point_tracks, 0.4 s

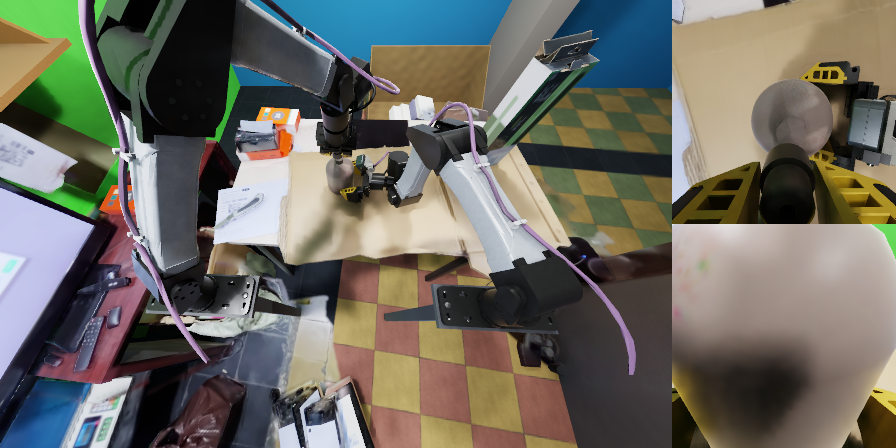R 34 -153 726, -97 -10 23, 19 -89 42, 89. L 4 -203 592, 3 16 99, 99 11 -5, 30. Camera 640, -2 -42 -91
0: (380.8, 181.9, 0.699)
1: (342.8, 193.0, 0.703)
2: (348.3, 167.8, 0.749)
10: (336.0, 126.2, 0.474)
11: (346.0, 153.2, 0.591)
12: (328.7, 151.7, 0.594)

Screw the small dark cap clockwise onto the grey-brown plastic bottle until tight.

0: (380.8, 182.0, 0.699)
1: (343.9, 188.1, 0.712)
2: (347.4, 172.2, 0.740)
10: (337.5, 130.4, 0.494)
11: (342.9, 154.6, 0.612)
12: (336.1, 154.0, 0.613)
